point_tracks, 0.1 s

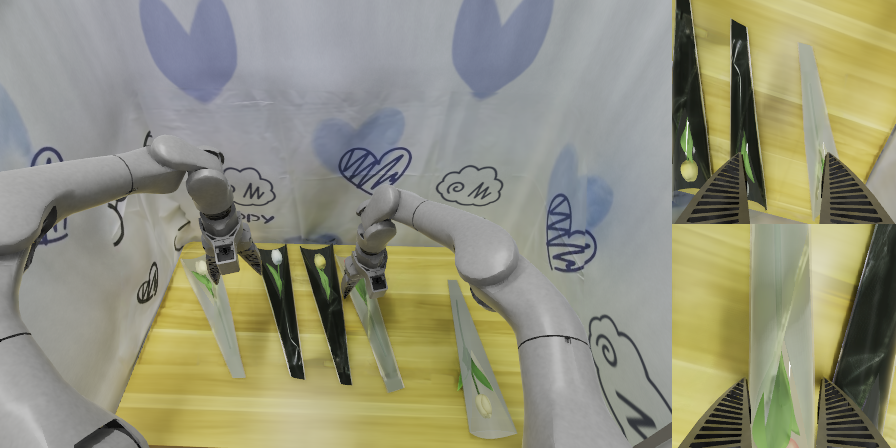R 69 188 1120, -5 57 82, -97 17 -18, 84. L -237 122 963, -3 62 78, -96 19 -18, 94. Camera 937, -1 -72 -70
0: (365.3, 270.5, 1.022)
1: (378.0, 287.0, 1.129)
2: (342.8, 294.4, 1.111)
10: (228.8, 245.7, 0.869)
11: (214.0, 279.5, 0.952)
12: (261.6, 269.5, 0.973)

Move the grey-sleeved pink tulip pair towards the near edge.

0: (366.4, 270.7, 1.023)
1: (379.3, 287.0, 1.130)
2: (344.1, 294.5, 1.112)
10: (228.8, 245.7, 0.869)
11: (213.9, 279.6, 0.952)
12: (261.7, 269.5, 0.973)
